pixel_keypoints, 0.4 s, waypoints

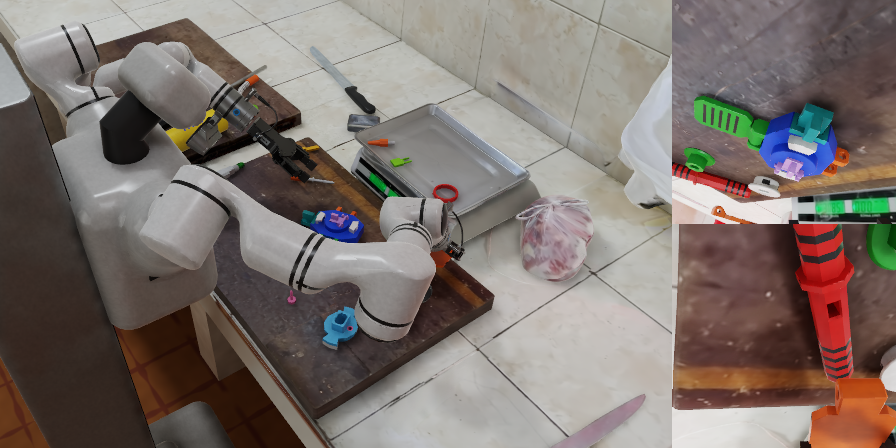R 198 38 1288, 26 14 96, -78 -55 29, 49. L -59 -107 1382, 76 64 15, 19 -44 88, 58. Camera 1010, 0 -73 -68

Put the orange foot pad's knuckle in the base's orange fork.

R585490516599508523579474512 L424362500464430503477414497
